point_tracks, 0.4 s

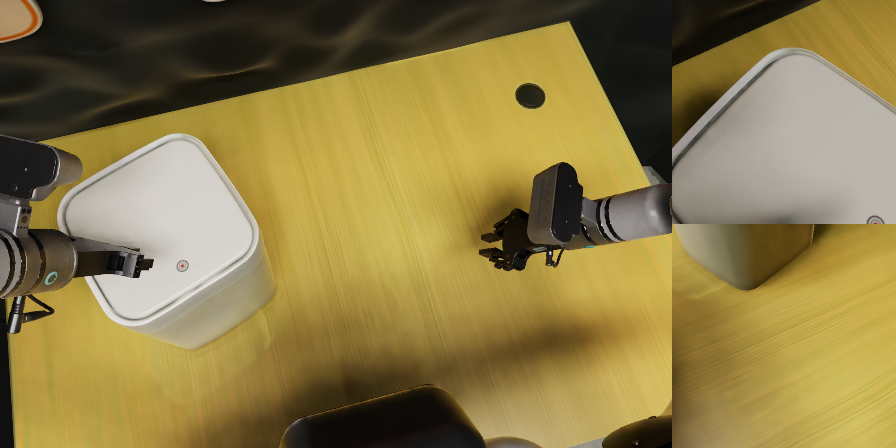R 235 32 844, -49 18 85, 22 -92 33, 20. L -236 35 636, 18 2 98, 96 22 -18, 0. Camera 977, 0 -34 -94
0: (556.3, 231.4, 0.742)
1: (488.9, 257.4, 0.838)
2: (492.3, 233.0, 0.851)
10: (60.5, 259.1, 0.518)
11: (137.9, 256.7, 0.635)
12: (122.3, 252.6, 0.638)

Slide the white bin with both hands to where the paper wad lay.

0: (536.4, 228.3, 0.746)
1: (471.1, 247.9, 0.844)
2: (472.9, 235.7, 0.850)
10: (36.9, 268.5, 0.521)
11: (118.3, 263.5, 0.637)
12: (102.9, 259.3, 0.640)
